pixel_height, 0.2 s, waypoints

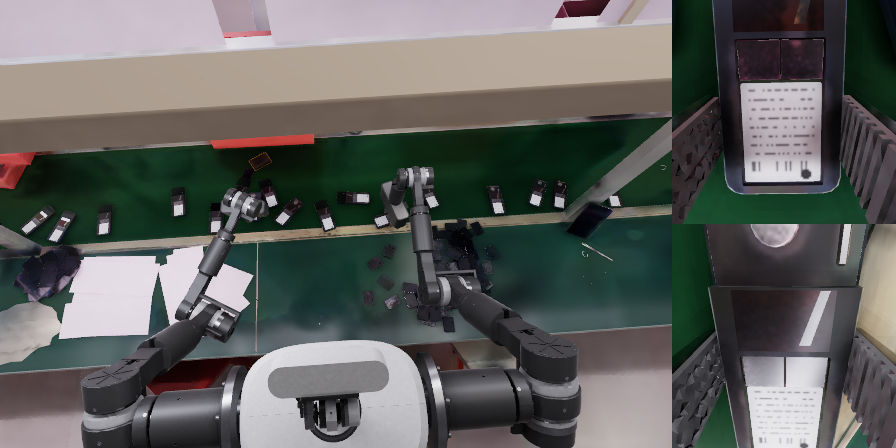R 180 1299 604, -1 100 0, 33 1 -94, 49. L -324 1297 622, 1 96 27, 100 0 -2, 49. Camera 1316, -1 91 41, 100 1 0

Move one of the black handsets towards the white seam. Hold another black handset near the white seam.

R390216042500499500457 L251212043500500500458
